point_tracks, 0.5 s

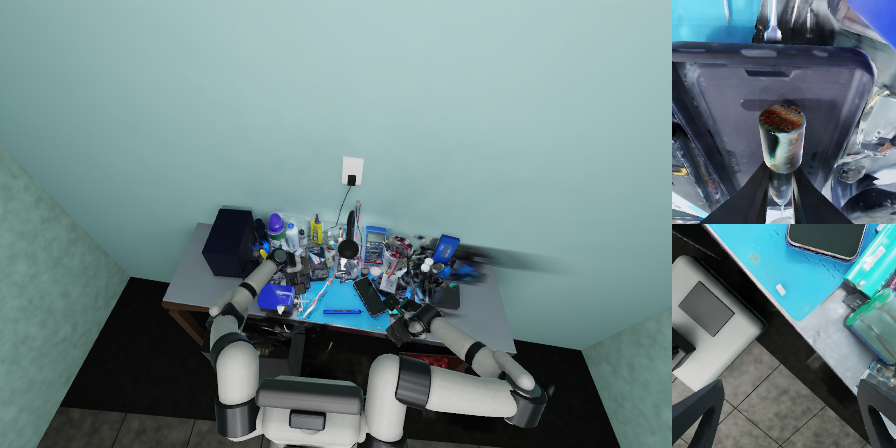R 221 369 1102, -19 45 87, 77 -49 42, 84. L -165 209 1326, -9 41 91, -98 15 -16, 14. Camera 1203, 3 -63 -78
0: (412.6, 322.8, 0.997)
1: (388.5, 338.1, 1.080)
2: (408.6, 319.6, 1.123)
10: (296.2, 265.1, 1.217)
11: (293.0, 274.0, 1.323)
12: (301.0, 272.5, 1.329)

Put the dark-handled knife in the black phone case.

0: (412.6, 322.8, 0.997)
1: (388.5, 338.1, 1.080)
2: (408.6, 319.5, 1.124)
10: (297.4, 265.9, 1.222)
11: (296.0, 274.3, 1.330)
12: (300.7, 273.5, 1.333)
